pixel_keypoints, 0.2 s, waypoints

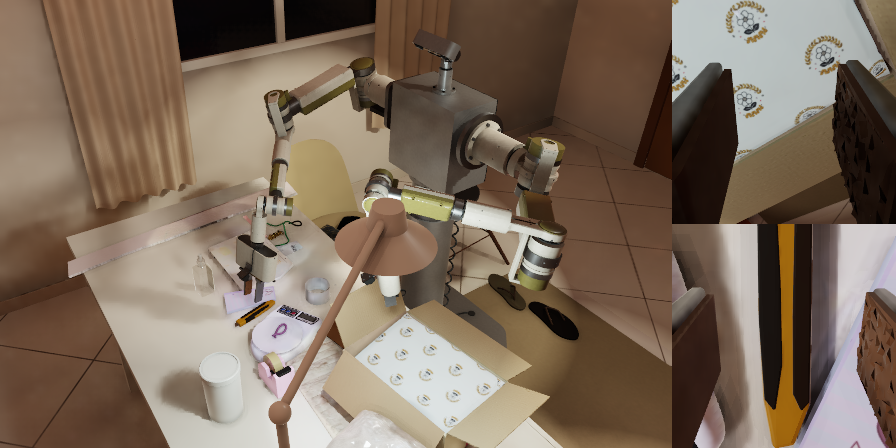R -247 209 1845, -13 88 45, -72 -40 57, 41. L 128 175 1503, 16 73 66, -17 -64 75, 28. Camera 1292, 0 -83 -56

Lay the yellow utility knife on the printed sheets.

R418565510420621511409609508 L547557500550596502555621498
